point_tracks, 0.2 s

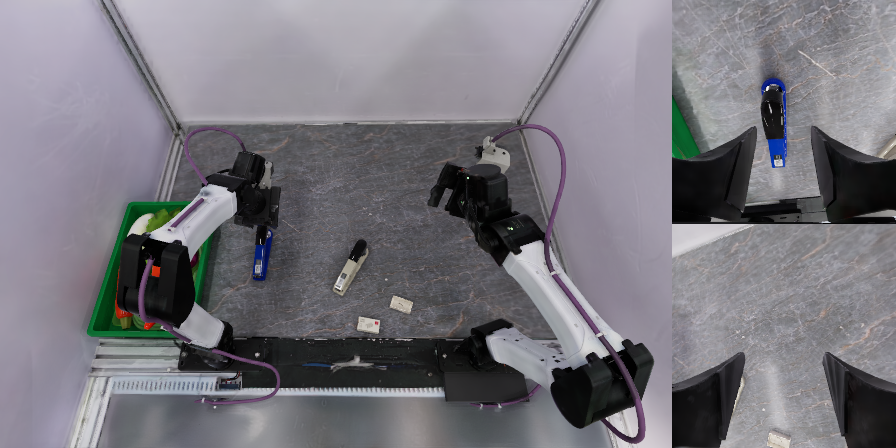R 265 -69 854, 3 -50 86, 97 23 10, 81. L -189 -6 984, 9 11 99, 99 6 -10, 55. Camera 954, -2 -48 -87
0: (467.8, 219.8, 0.751)
1: (432.5, 188.0, 0.849)
2: (474.4, 198.7, 0.859)
10: (248.7, 215.9, 0.865)
11: (277.4, 222.6, 0.980)
12: (249.4, 221.0, 0.988)

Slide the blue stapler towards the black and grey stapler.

10: (248.3, 213.3, 0.871)
11: (275.5, 220.3, 0.987)
12: (247.5, 218.8, 0.992)
